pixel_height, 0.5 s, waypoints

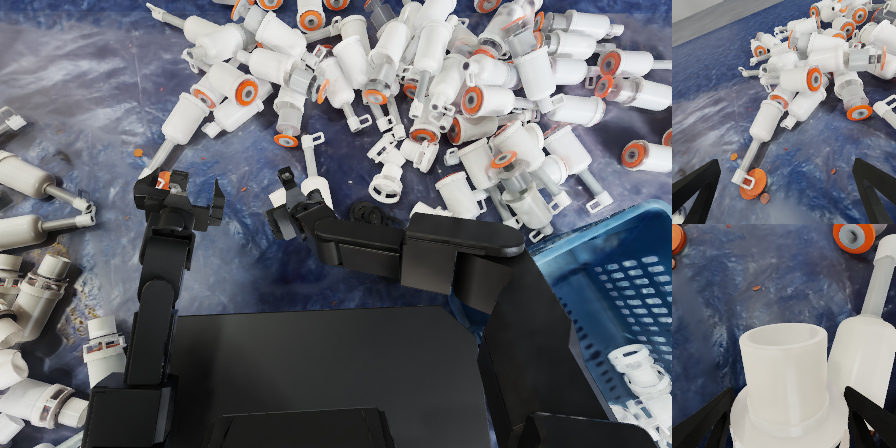R -64 813 252, -35 84 42, 87 12 48, 80. L -246 669 263, -4 39 92, 96 29 -8, 99. Camera 955, 5 96 26, 100 -5 0

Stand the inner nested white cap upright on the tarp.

R257212094533474509498
